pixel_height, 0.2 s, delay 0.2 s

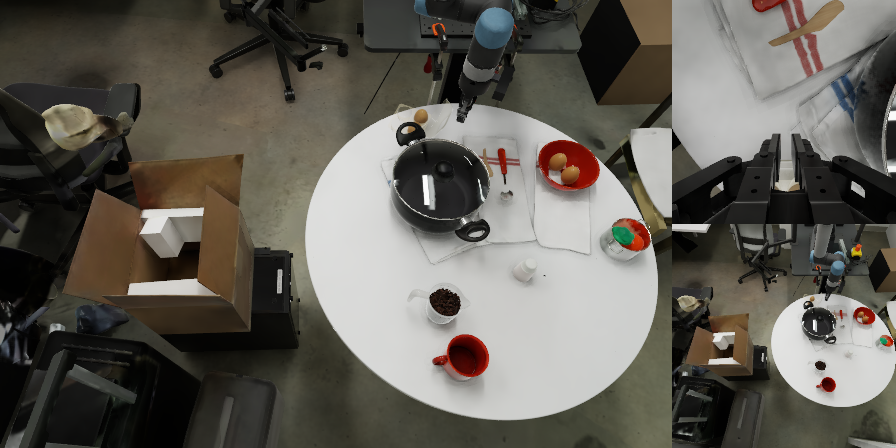R 343 978 854, 0 100 0, -43 0 -90, 11. Camera 1106, 0 88 47, 100 0 0

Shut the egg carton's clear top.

R460123094500499499489
